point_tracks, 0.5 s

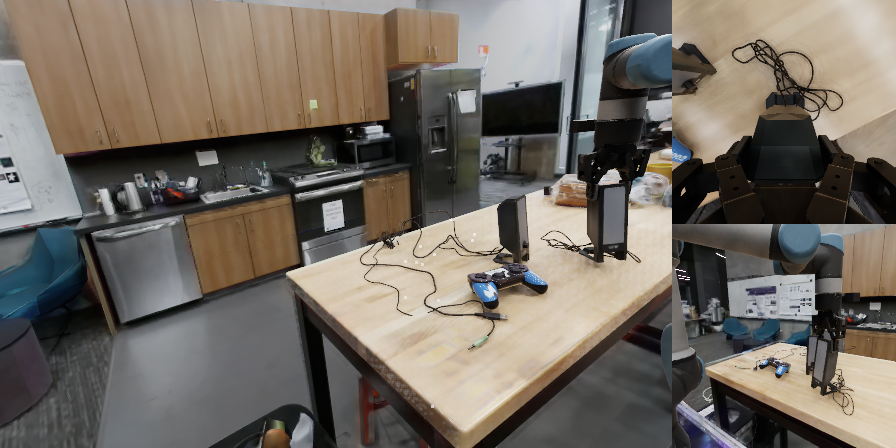R 596 -68 713, 10 95 30, 99 -10 0, 58. Camera 383, -10 -95 -30
0: (616.6, 136.4, 0.677)
1: (590.3, 194.6, 0.713)
2: (625.5, 191.0, 0.713)

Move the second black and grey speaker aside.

0: (614.7, 142.3, 0.683)
1: (597.8, 198.9, 0.718)
2: (614.6, 197.1, 0.718)
